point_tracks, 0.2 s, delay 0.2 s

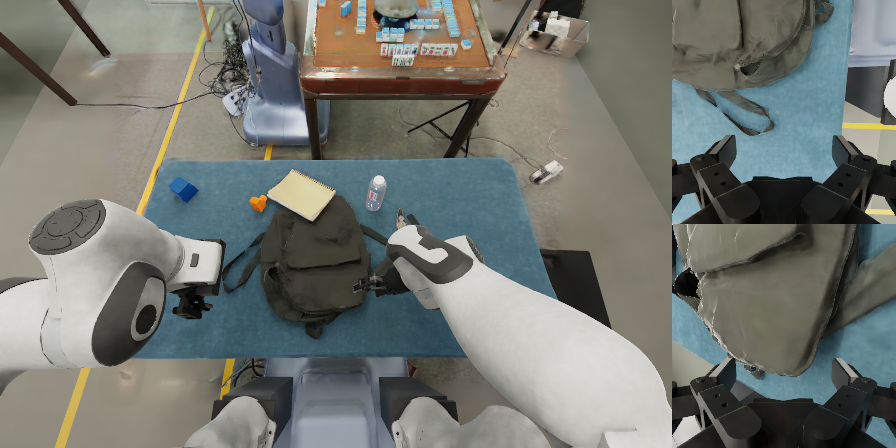R 90 196 778, -63 43 65, 78 28 56, 85. L -269 129 573, 1 39 92, 2 92 -39, 85. Camera 890, -1 -39 -92
0: (399.1, 279.1, 0.700)
1: (353.7, 288.7, 0.749)
2: (379.4, 293.7, 0.808)
10: (180.1, 271.2, 0.462)
11: (206.6, 309.6, 0.552)
12: (214.7, 260.3, 0.593)

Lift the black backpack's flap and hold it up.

0: (399.6, 278.6, 0.721)
1: (355.4, 290.2, 0.764)
2: (379.8, 293.1, 0.827)
